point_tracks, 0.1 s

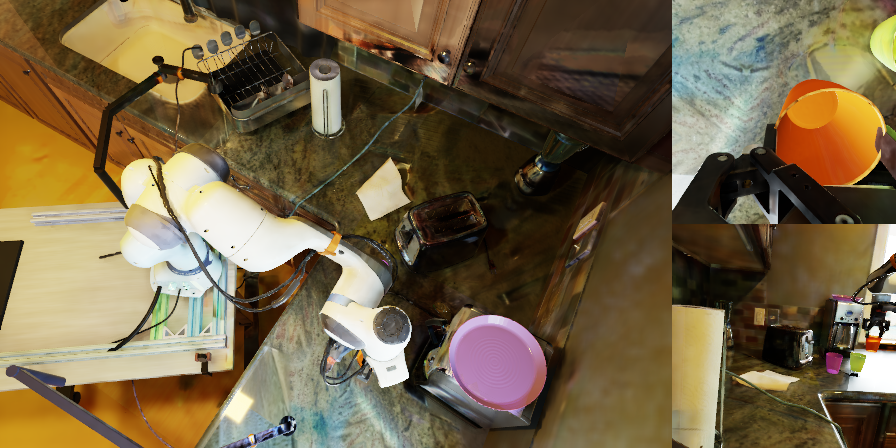R 90 334 1086, -3 43 90, 46 -80 40, 74. Camera 1281, 2 -45 -89
0: (377.1, 348.0, 0.978)
1: (363.4, 373.6, 1.068)
2: (379.2, 339.4, 1.105)

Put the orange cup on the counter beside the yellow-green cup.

0: (377.0, 354.5, 1.036)
1: (368.2, 371.7, 1.133)
2: (376.2, 352.9, 1.155)
